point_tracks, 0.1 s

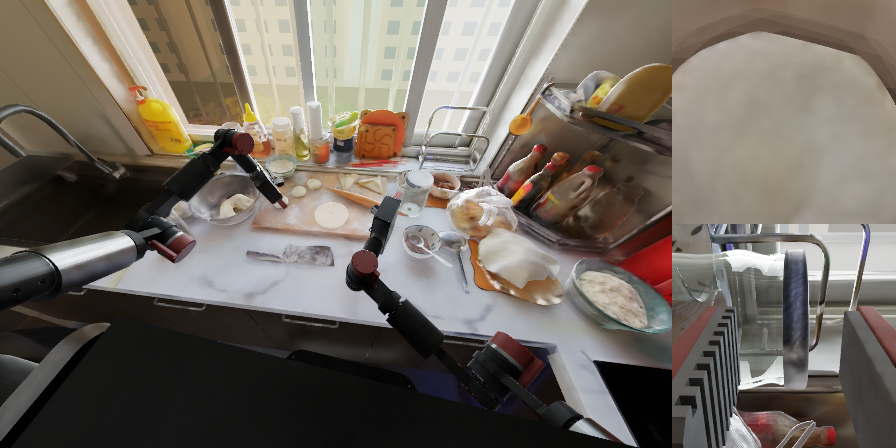R 182 -72 687, 46 -68 57, 0 -65 -76, 25. L -207 -89 848, 30 47 83, 53 65 -55, 60. Base. Head 12 50. Camera 625, -1 -64 -76
0: (383.0, 227.5, 0.618)
1: (395.3, 205.4, 0.704)
2: (398.3, 194.6, 0.670)
10: (261.9, 179.7, 0.748)
11: (284.6, 206.4, 0.826)
12: (276.2, 193.8, 0.870)
base: (0.000, 0.000, 0.000)
head: (0.207, 0.869)

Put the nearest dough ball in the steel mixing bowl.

0: (383.0, 227.5, 0.618)
1: (395.3, 205.3, 0.703)
2: (398.3, 194.6, 0.670)
10: (261.8, 179.7, 0.748)
11: (284.4, 206.2, 0.827)
12: (276.3, 194.0, 0.869)
head: (0.207, 0.868)
